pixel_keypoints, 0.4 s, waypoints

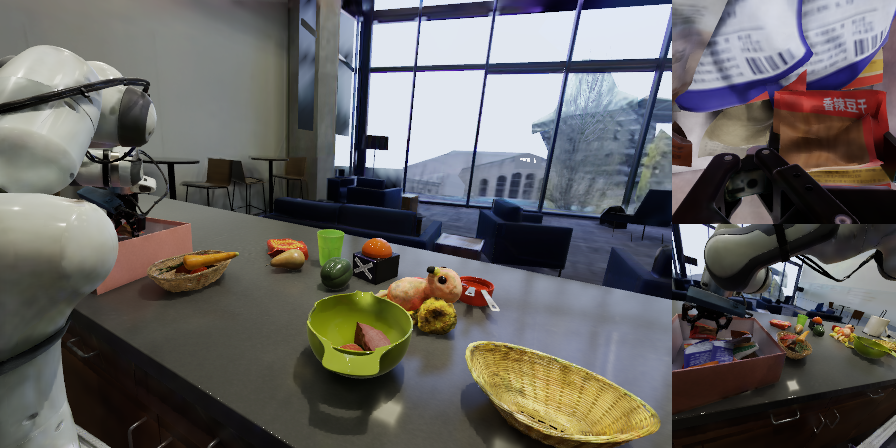R -693 34 1083, -23 86 46, -90 -37 22, 70. Camera 382, 4 -97 -23

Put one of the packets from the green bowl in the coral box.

R290471503302525506284512503
